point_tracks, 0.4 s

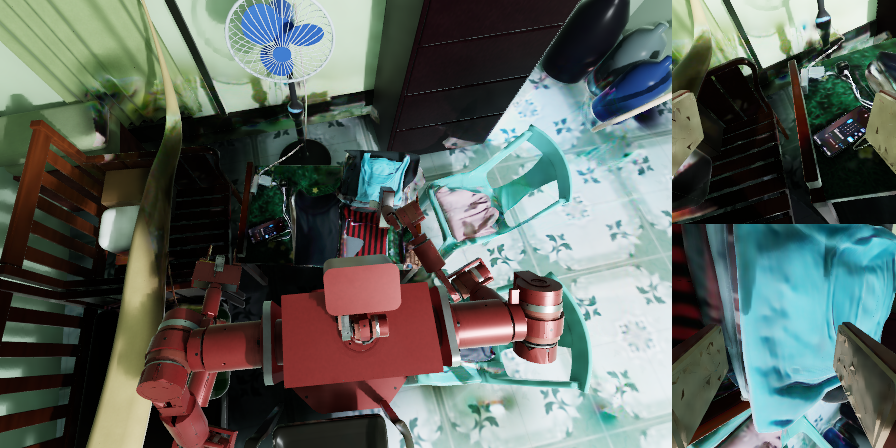R 180 -96 1360, -3 -32 95, 8 -94 -32, 49. L -390 95 1169, -6 -71 70, 95 17 26, 74. Camera 1453, -1 -36 -93
0: (385.9, 208.4, 1.246)
1: (379.8, 208.3, 1.371)
2: (381.9, 191.7, 1.349)
10: (216.5, 280.7, 1.085)
11: (236.9, 253.8, 1.181)
12: (208.6, 249.7, 1.157)

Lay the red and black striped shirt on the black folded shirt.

0: (386.4, 208.7, 1.239)
1: (380.3, 208.7, 1.364)
2: (382.4, 191.7, 1.341)
